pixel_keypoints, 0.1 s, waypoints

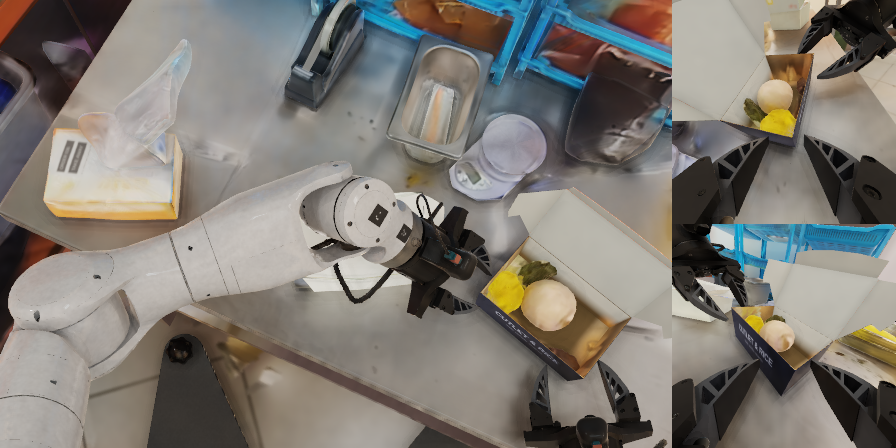R 309 196 967, 1 -77 63, 97 -14 -19, 65. L 191 85 999, 70 40 59, -41 90 -12, 55. Camera 1028, 0 -33 -94

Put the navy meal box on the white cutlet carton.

R763837510712711509775701510 L598529508641615508662544507
